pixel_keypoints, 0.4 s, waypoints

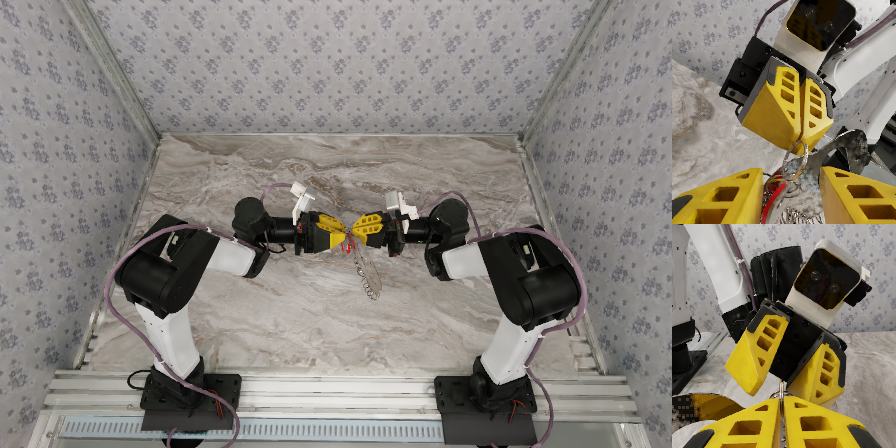R 42 12 783, -100 -1 -4, -2 -84 55, 2. L 11 19 791, 100 4 -9, -9 40 -91, 27. Camera 871, 0 -53 -85

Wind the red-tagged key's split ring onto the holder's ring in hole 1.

R578509500521513502520504498 L449510499505520503506508496
